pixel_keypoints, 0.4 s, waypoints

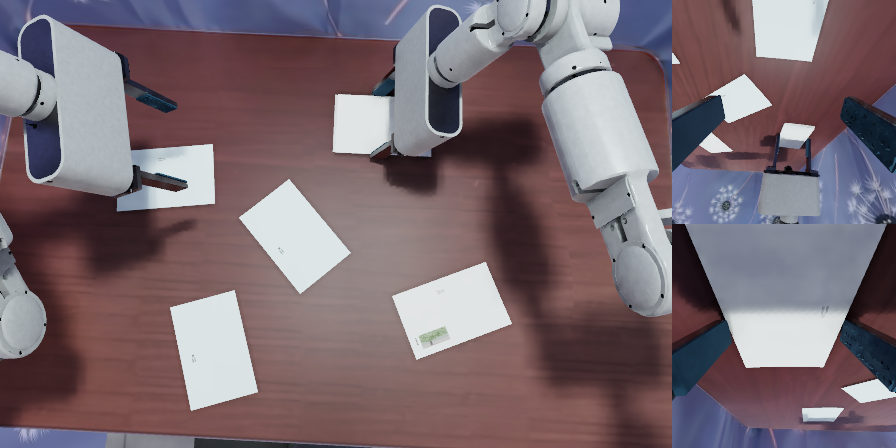R 65 -150 821, -34 17 92, -4 98 -20, 90. L -203 -97 682, 40 12 91, -18 -96 20, 94. Camera 785, 0 -23 -97

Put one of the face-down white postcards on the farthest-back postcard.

R585299495545293496544403495 L278351513350330510353461511
